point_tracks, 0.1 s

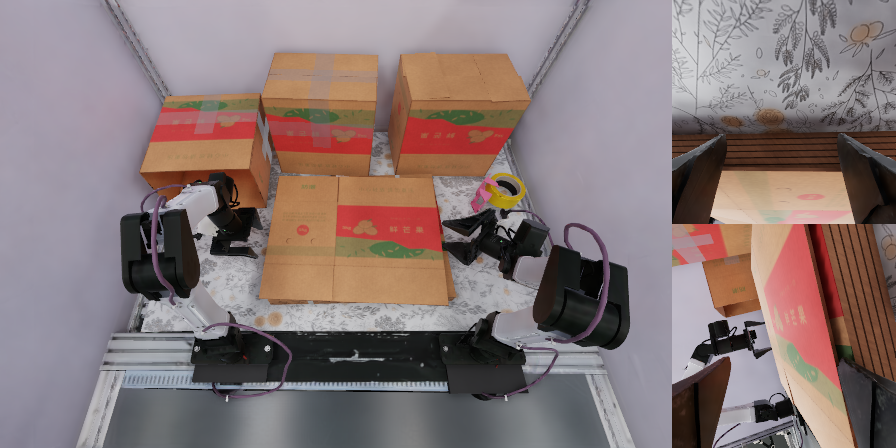R 303 26 852, -63 -45 64, 23 68 70, 86. L -235 51 913, 10 50 86, 4 -87 50, 86. Camera 855, -2 -49 -87
0: (490.4, 256.6, 0.776)
1: (449.1, 220.2, 0.815)
2: (448.2, 246.1, 0.889)
10: (239.7, 220.5, 0.809)
11: (257.7, 225.6, 0.939)
12: (251.4, 258.7, 0.886)

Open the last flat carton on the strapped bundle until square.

0: (484.3, 256.6, 0.777)
1: (441.1, 222.3, 0.812)
2: (441.3, 247.6, 0.888)
10: (239.7, 220.6, 0.809)
11: (257.7, 225.5, 0.939)
12: (251.4, 258.8, 0.886)
